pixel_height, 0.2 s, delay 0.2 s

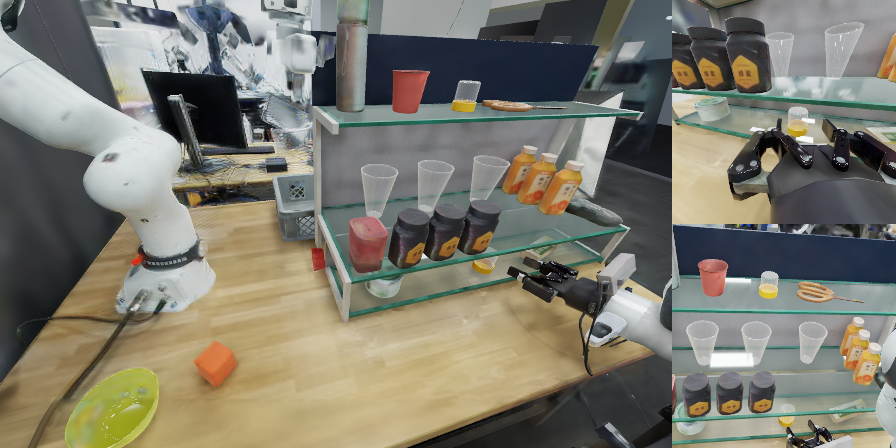R 479 442 499, -54 13 83, 84 3 54, 72. Camera 537, 1 55 84, 100 -3 0

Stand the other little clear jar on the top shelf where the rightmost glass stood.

R507266075500503497499
